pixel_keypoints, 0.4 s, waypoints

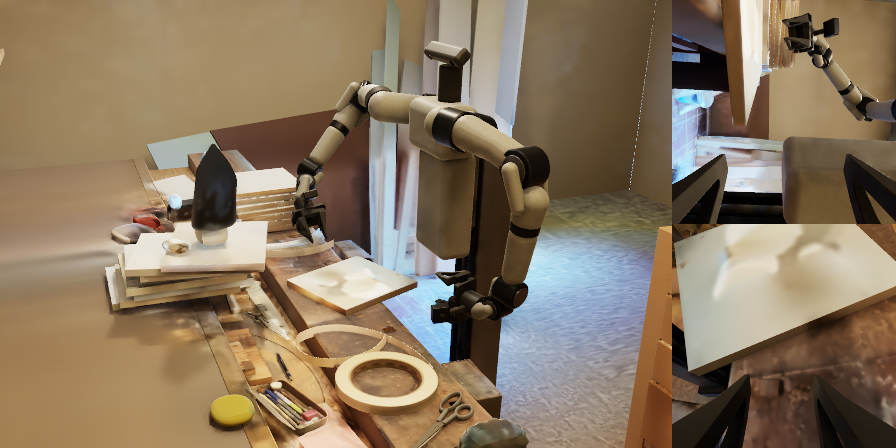R -51 38 2158, 37 79 -50, -93 26 -27, 40. L 259 160 1856, -60 -29 75, -5 -92 -39, 74. Camera 913, 0 -94 -34

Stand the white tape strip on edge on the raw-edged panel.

R464464491488515505467521497 L639622500604572501603618499
